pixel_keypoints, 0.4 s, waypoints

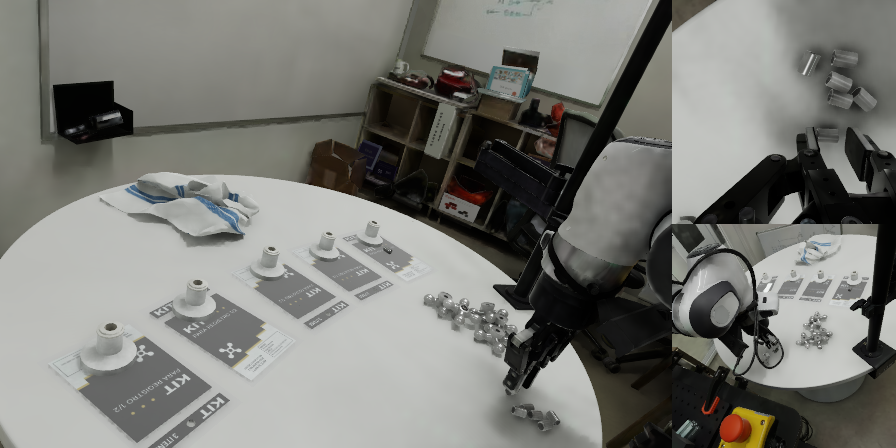R 248 212 621, -25 88 40, -82 3 -58, 27. Camera 403, 25 -88 -41

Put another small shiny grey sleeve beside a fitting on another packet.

R716632508688729510666742507
